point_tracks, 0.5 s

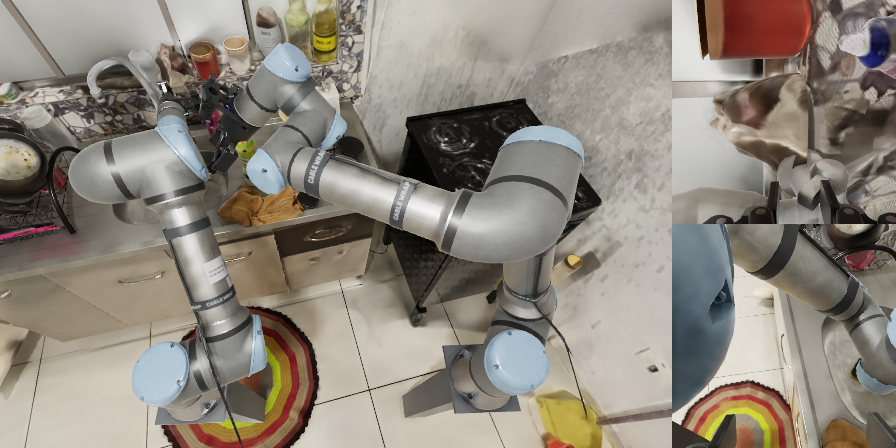R -288 -154 823, -68 44 59, -9 -85 52, 88. L -547 -429 1176, -36 -60 71, 9 73 67, 32. Camera 1039, 2 -52 -85
0: (237.5, 125.8, 0.752)
1: (208.6, 175.2, 0.795)
2: (212.9, 140.1, 0.851)
10: (171.1, 107.3, 1.091)
11: (172.9, 101.3, 1.194)
12: (166.5, 86.0, 1.159)

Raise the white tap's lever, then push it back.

0: (237.4, 125.7, 0.751)
1: (208.6, 175.2, 0.794)
2: (212.9, 140.1, 0.851)
10: (173.1, 110.9, 1.102)
11: (174.6, 104.5, 1.204)
12: (168.4, 89.4, 1.169)
